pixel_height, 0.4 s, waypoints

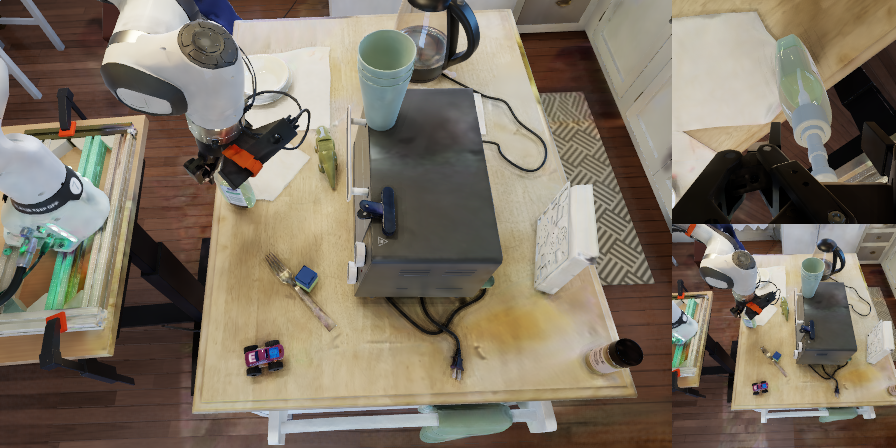R -238 695 474, -21 97 14, -64 -3 -77, 63. Camera 832, -2 89 45, 100 2 0

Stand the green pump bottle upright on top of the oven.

R227168132503501498460
